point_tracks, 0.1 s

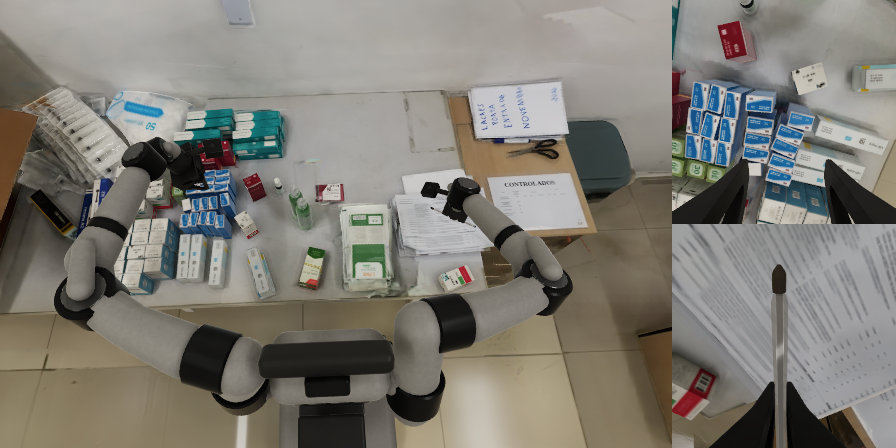R 350 -23 1141, 8 43 90, 47 -81 35, 7. L -346 -116 999, 25 31 92, 32 87 -38, 47. Camera 1161, -1 -40 -91
0: (462.6, 196.2, 1.034)
1: (452.2, 219.9, 1.137)
2: (455.5, 212.6, 1.146)
10: (173.1, 157.6, 0.889)
11: (205.1, 190.2, 0.986)
12: (200.3, 168.9, 1.012)

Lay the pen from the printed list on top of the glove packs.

0: (464.5, 193.9, 1.023)
1: (454.2, 217.1, 1.128)
2: (456.8, 211.5, 1.135)
10: (173.1, 157.7, 0.889)
11: (205.2, 190.5, 0.986)
12: (200.3, 168.7, 1.012)
